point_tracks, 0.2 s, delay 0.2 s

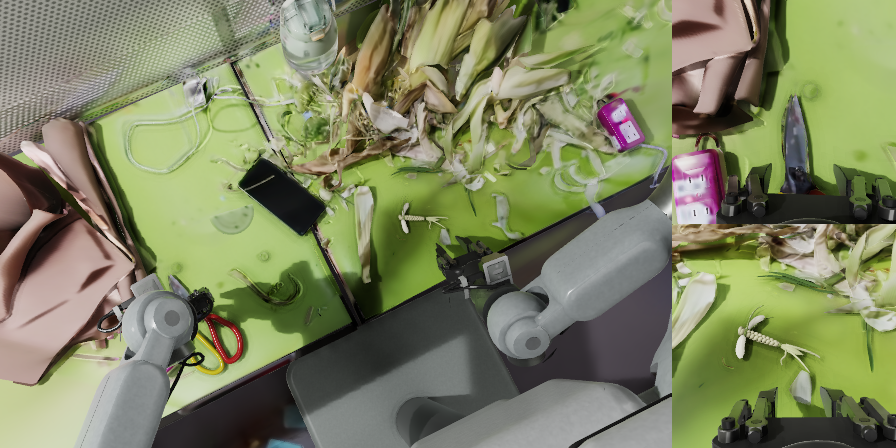R 214 36 1222, -21 -37 90, 93 -35 8, 41. L -272 151 1179, -11 2 99, 85 -51 10, 61. Camera 1230, 0 -21 -98
0: (473.7, 270.4, 1.113)
1: (433.4, 248.6, 1.219)
2: (462.9, 237.4, 1.224)
10: (179.9, 314.2, 1.060)
11: (207.5, 294.6, 1.183)
12: (169.1, 317.6, 1.175)

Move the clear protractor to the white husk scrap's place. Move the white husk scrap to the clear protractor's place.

0: (470.9, 267.6, 1.131)
1: (431.4, 246.5, 1.237)
2: (460.9, 235.4, 1.242)
10: (178.8, 295.1, 1.058)
11: (217.9, 280.9, 1.177)
12: (173.1, 285.5, 1.178)
